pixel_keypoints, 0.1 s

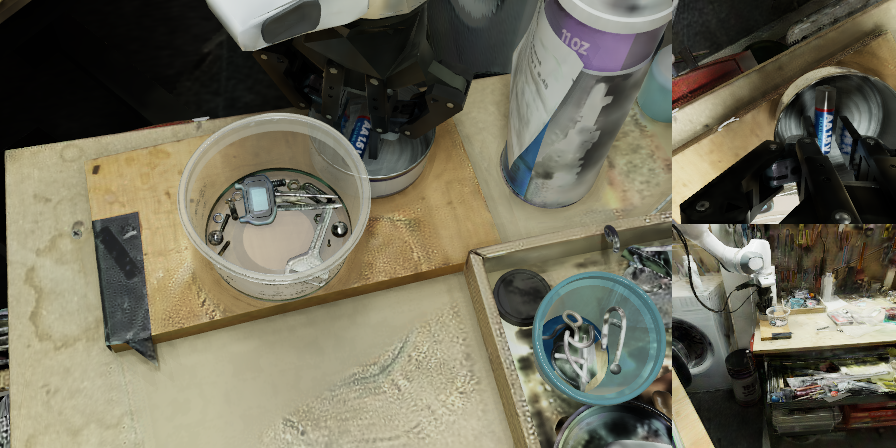R 16 -62 617, 0 45 89, 95 27 -14, 22. Camera 562, 0 -45 -89

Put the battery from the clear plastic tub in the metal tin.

R528196500489351501557379499
